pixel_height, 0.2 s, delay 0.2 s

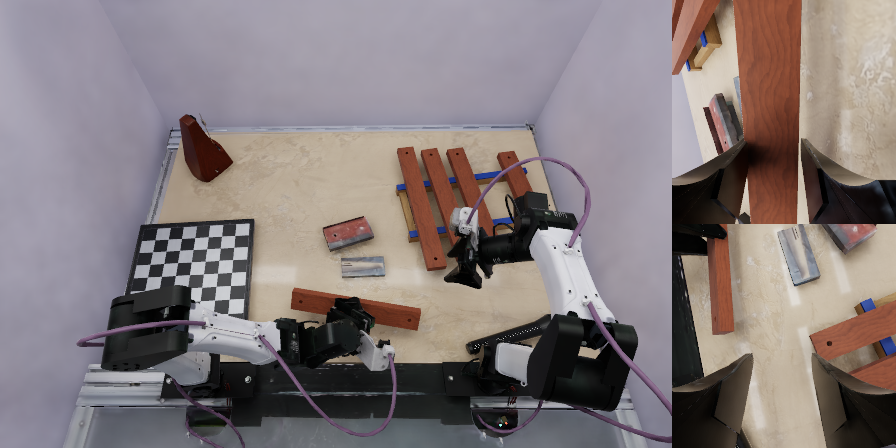R 220 805 367, -80 58 17, 25 7 97, 57. L 16 891 296, 61 59 53, -14 74 -66, 46. Camera 963, -3 86 51, 100 3 0

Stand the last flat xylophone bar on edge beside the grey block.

R445276145484499509500 L373305081507498491455
